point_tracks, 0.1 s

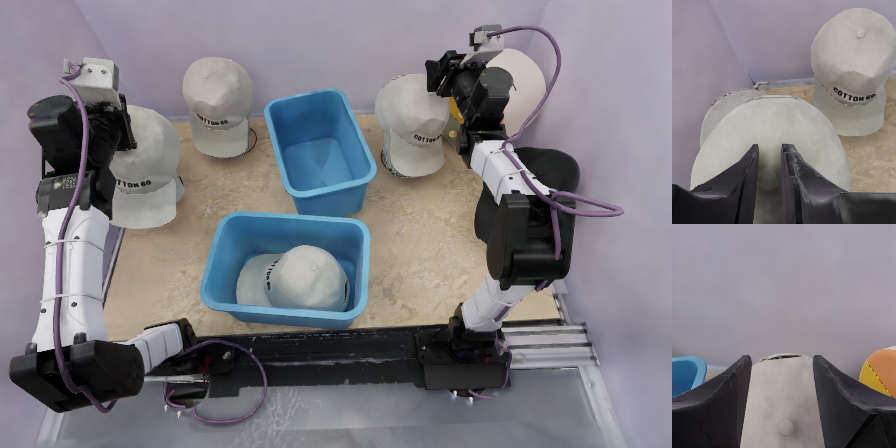R 228 -354 819, -24 -90 36, 96 -17 23, 46. L -406 -204 707, -13 -76 64, 97 3 23, 16. Camera 893, -1 -50 -87
0: (460.2, 105.4, 0.776)
1: (426.9, 63.0, 0.811)
2: (453.8, 61.0, 0.827)
10: (103.8, 156.9, 0.630)
11: (131.2, 117.0, 0.711)
12: (110.2, 115.2, 0.703)

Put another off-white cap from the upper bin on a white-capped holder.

0: (460.1, 105.4, 0.776)
1: (426.9, 63.0, 0.811)
2: (453.8, 61.0, 0.827)
10: (104.6, 151.3, 0.658)
11: (110.6, 108.5, 0.724)
12: (98.6, 109.5, 0.718)
